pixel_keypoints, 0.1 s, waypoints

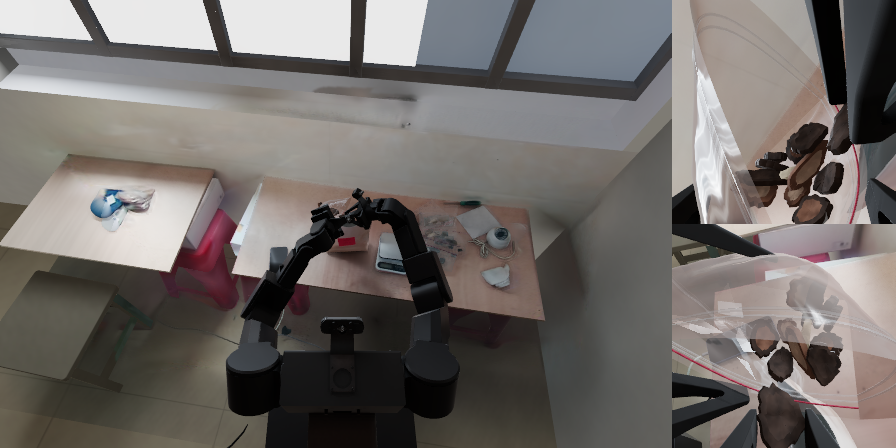R 38 -28 1304, -83 11 55, 32 -71 62, 23. L -18 -31 1293, 17 -47 87, 46 82 35, 79. Camera 1367, -1 -55 -84

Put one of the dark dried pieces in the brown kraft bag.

R543480512513494515515483509 L488512500499498495491477505
